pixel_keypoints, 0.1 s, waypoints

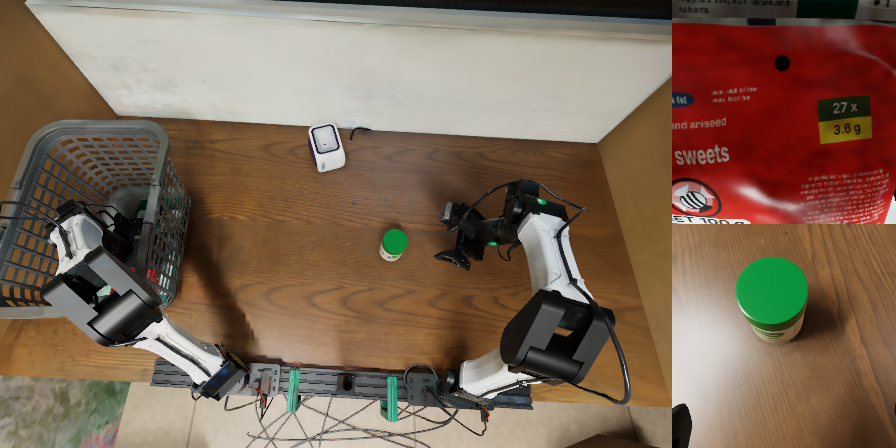R 258 36 815, -63 14 77, 31 -86 41, 97. L -503 104 868, -1 42 91, 100 -6 3, 97. Camera 908, 2 -40 -92

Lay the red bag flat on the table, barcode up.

R663511485609551489617489484 L281537510331560510282563509
